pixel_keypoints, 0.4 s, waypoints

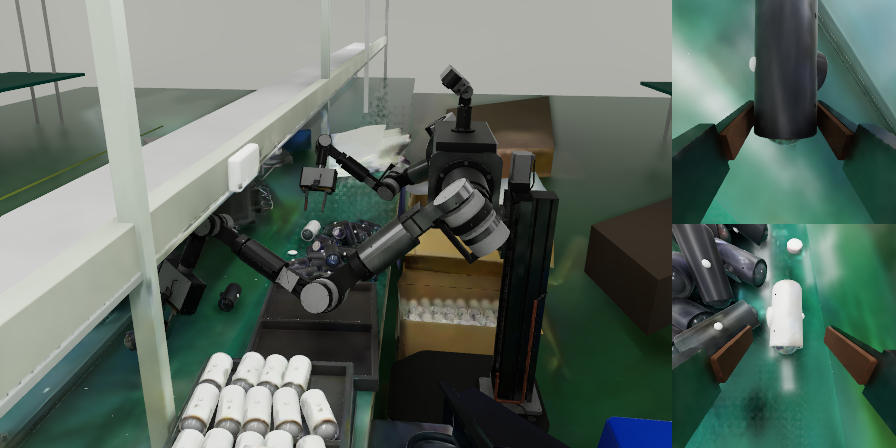R -87 -64 2363, -14 96 -26, -97 -8 21, 65. L -447 267 1514, -40 90 15, -68 -41 61, 49. Camera 854, 0 -94 -34

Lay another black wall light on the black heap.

R483434500488477501469475499 L371577529354624540358640543
